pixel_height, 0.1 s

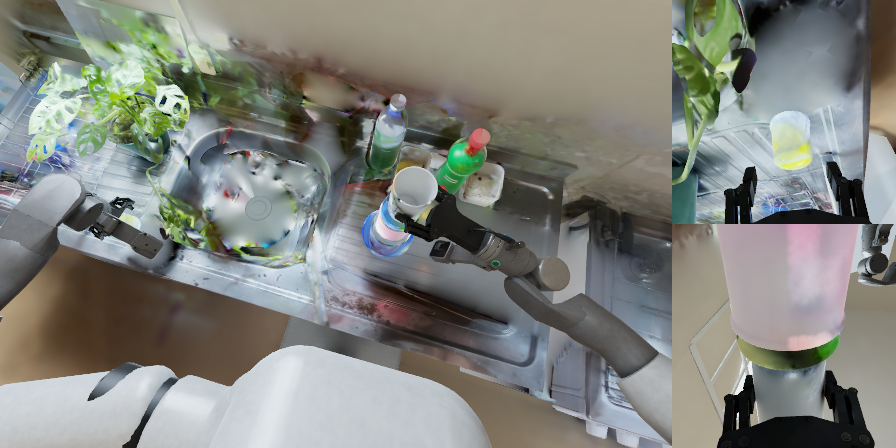R 129 519 211, -86 -17 47, -48 0 -88, 62. L -506 712 243, -32 93 20, -52 0 -85, 67. Camera 923, 0 95 31, 100 0 0

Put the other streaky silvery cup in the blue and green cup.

R410202399500500500458 L118220211500500500501
